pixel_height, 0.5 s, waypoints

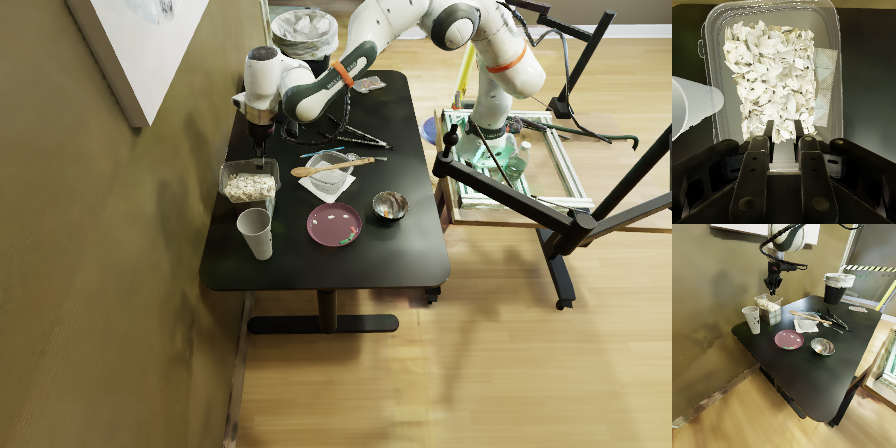R -230 800 829, -17 98 -6, -6 5 100, 20. Camera 1037, 0 80 60, 100 0 0

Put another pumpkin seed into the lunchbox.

R301169222500510494501
